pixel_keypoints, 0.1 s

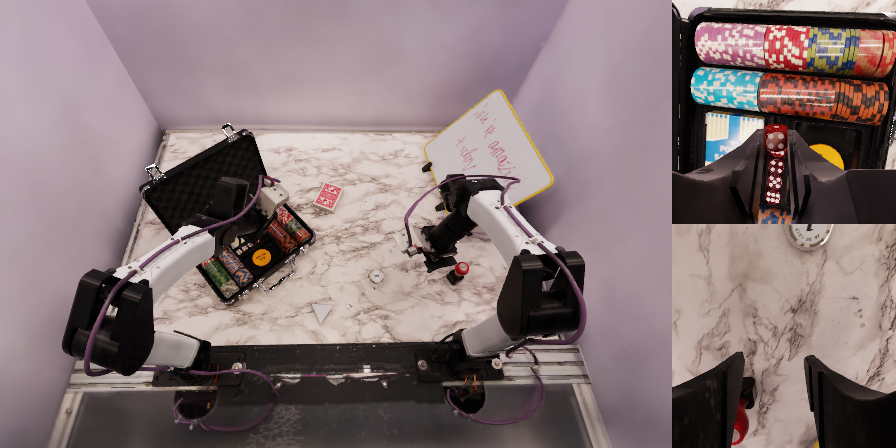R 221 90 875, -46 60 65, -39 -80 46, 48. L -193 5 924, 36 -14 92, 71 68 -18, 16. Camera 889, 2 -51 -86

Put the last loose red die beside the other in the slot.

R622511500595569502583539498 L394516508429506504423498501
